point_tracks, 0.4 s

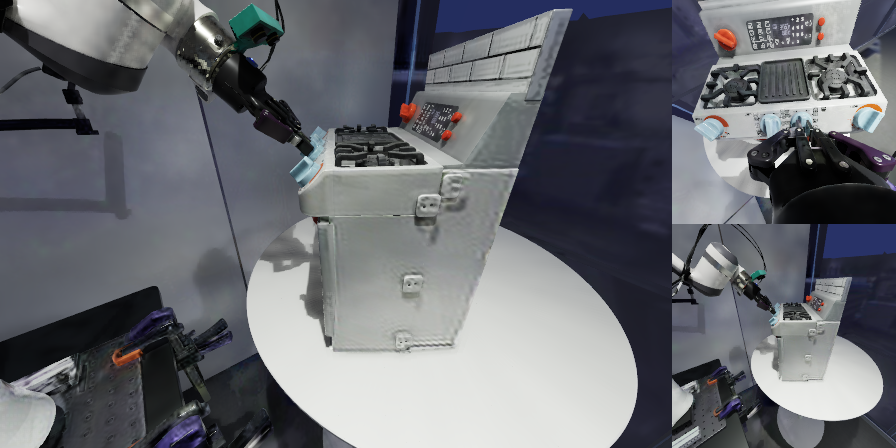R -53 -140 440, 73 59 35, -5 56 -83, 10. Camera 454, -2 -88 -48
0: (249.7, 95.3, 0.398)
1: (307.8, 144.0, 0.452)
2: (305.2, 148.9, 0.427)

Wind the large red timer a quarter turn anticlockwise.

0: (238.2, 84.1, 0.391)
1: (297.7, 136.2, 0.453)
2: (294.7, 139.8, 0.409)
